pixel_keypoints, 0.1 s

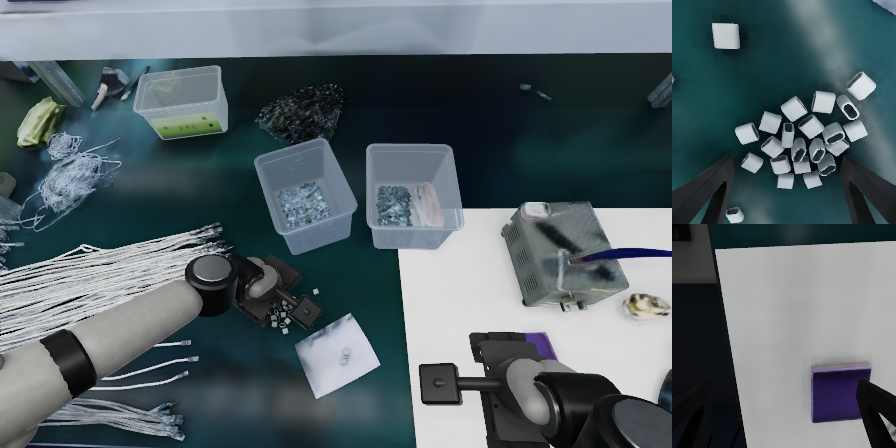R 207 232 458, 2 54 84, 4 -84 54, 89. L -120 152 675, 3 50 87, -56 72 -40, 68. Camera 669, -3 -49 -87

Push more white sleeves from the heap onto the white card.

R693738500661825503644695498 L428581501428639504453591499
